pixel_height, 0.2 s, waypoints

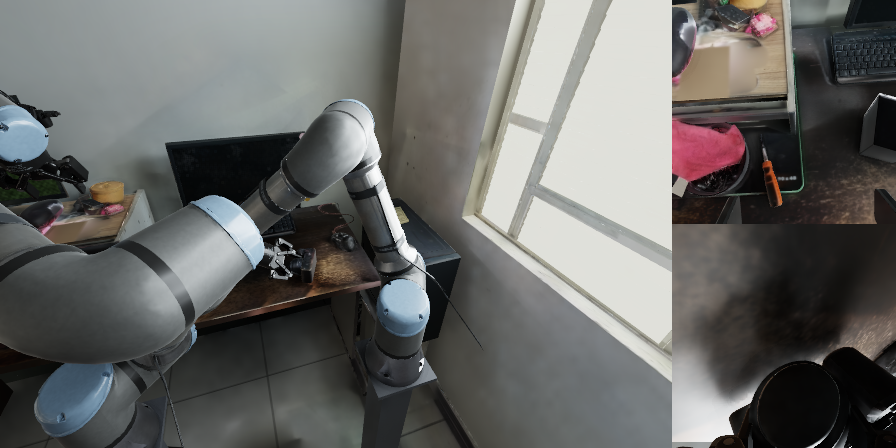R -131 706 815, 73 61 29, 7 -50 86, 61. L -628 334 637, -15 88 44, 96 2 29, 87. Camera 760, 0 55 84, 100 0 0

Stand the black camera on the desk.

R298268041500500500460
